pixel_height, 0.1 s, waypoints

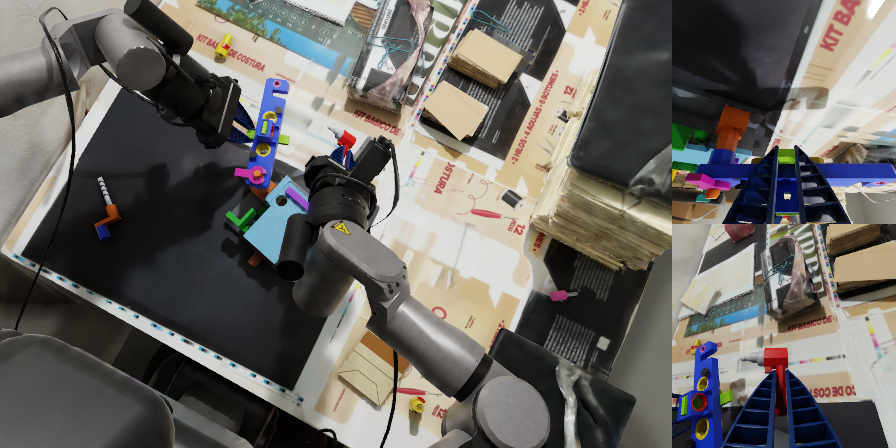R 13 836 304, 8 63 78, 81 41 -42, 9. L -155 881 361, 47 88 -9, 17 1 99, 16. Camera 971, 0 98 22, 100 0 0

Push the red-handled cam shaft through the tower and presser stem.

R336153138501493491491 L250134089500499500484
